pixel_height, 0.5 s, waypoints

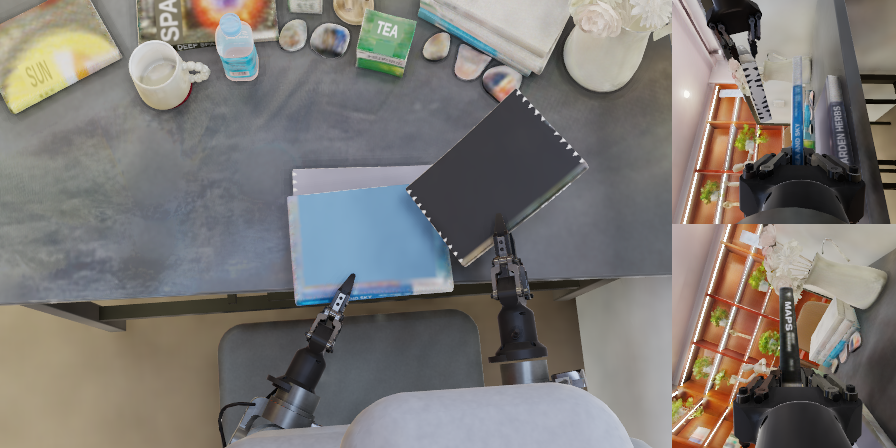R 229 1131 239, -11 0 99, 37 93 4, 28. L 22 1240 172, 45 3 89, 0 100 -3, 15. Camera 1325, 0 98 20, 100 0 0

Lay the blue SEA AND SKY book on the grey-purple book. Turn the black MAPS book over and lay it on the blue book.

R501222194500500500472 L358281085499500500485
